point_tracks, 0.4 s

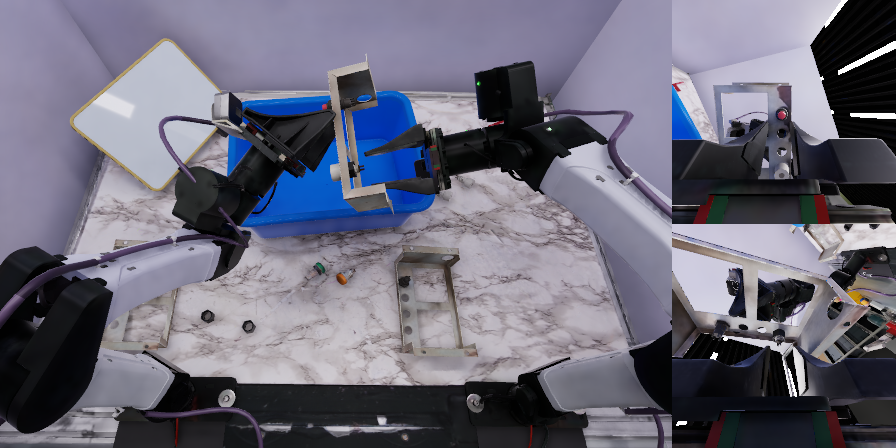R 59 -74 493, -96 17 20, 20 98 10, 40. L -15 -142 509, 62 -78 -6, -24 -11 -96, 37. Camera 715, 1 -47 -89
0: (472.5, 150.2, 0.469)
1: (375.7, 147.1, 0.490)
2: (383.9, 191.2, 0.496)
10: (272.1, 189.5, 0.516)
11: (319.2, 113.4, 0.482)
12: (330.1, 129.0, 0.536)

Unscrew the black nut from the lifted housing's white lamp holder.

0: (470.5, 148.9, 0.464)
1: (372.9, 143.2, 0.484)
2: (380.2, 188.1, 0.492)
10: (271.7, 189.4, 0.515)
11: (322.7, 118.6, 0.498)
12: (326.6, 124.1, 0.517)
